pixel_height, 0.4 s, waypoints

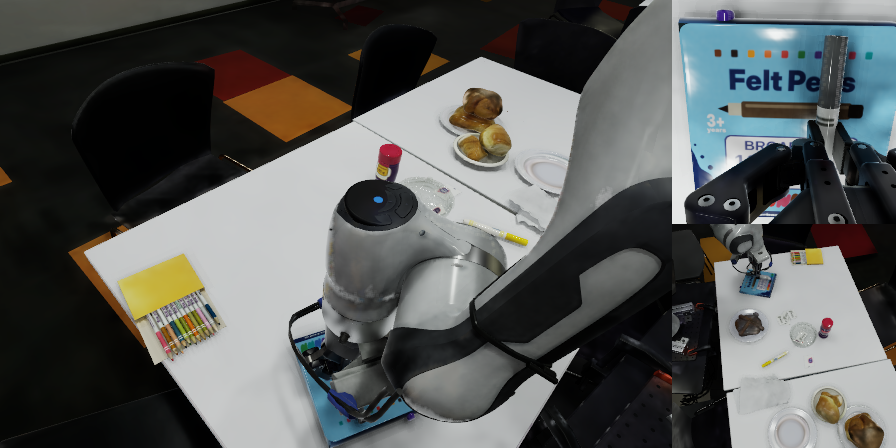R 56 580 261, 0 100 -1, -94 0 -34, 14. Camera 618, 5 71 70, 100 -7 0

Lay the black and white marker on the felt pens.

R347374039500500500489
